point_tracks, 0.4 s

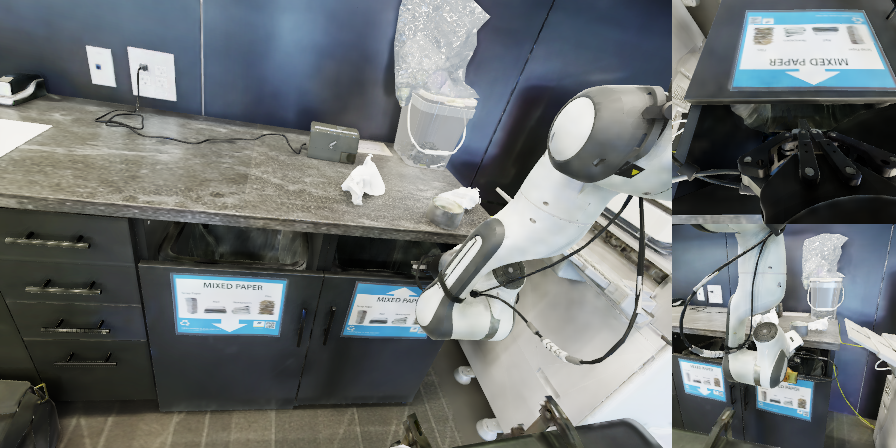R 235 120 946, -21 12 97, -98 -10 -20, 1. Camera 433, 19 -82 -53
0: (444.5, 268.2, 0.829)
1: (425.3, 268.2, 0.948)
2: (418.4, 267.6, 0.944)

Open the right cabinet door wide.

0: (433.2, 271.7, 0.883)
1: (416.1, 270.6, 1.002)
2: (409.7, 270.2, 0.998)
